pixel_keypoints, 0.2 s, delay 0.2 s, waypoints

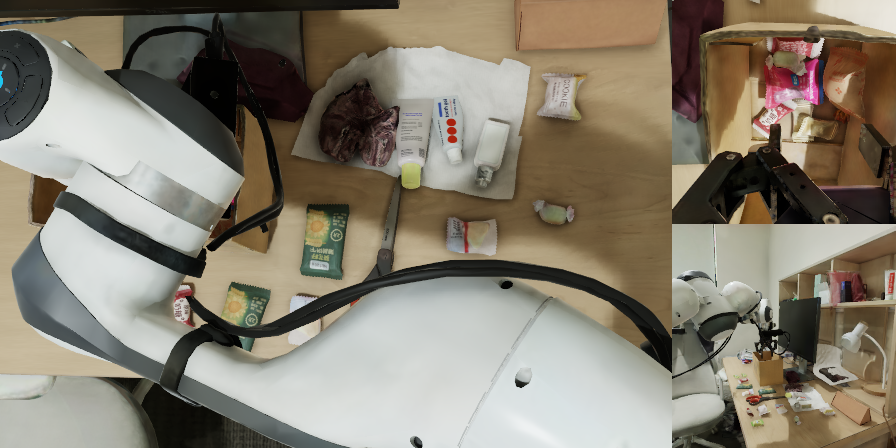R -173 -51 760, 8 9 99, -4 100 -9, 61. Camera 868, -15 -17 -97

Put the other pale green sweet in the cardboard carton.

R298388462343366468339481467
